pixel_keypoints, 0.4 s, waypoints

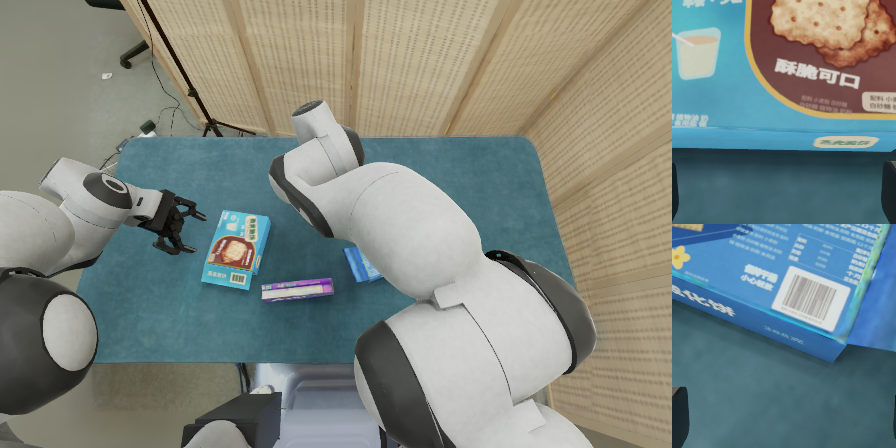R 50 -8 807, 32 66 67, -73 63 -26, 85. L -378 28 830, 52 39 76, -15 92 -37, 85. Camera 859, 0 -37 -93

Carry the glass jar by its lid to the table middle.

R583408408582424463561472452 L321489500357544498369487502
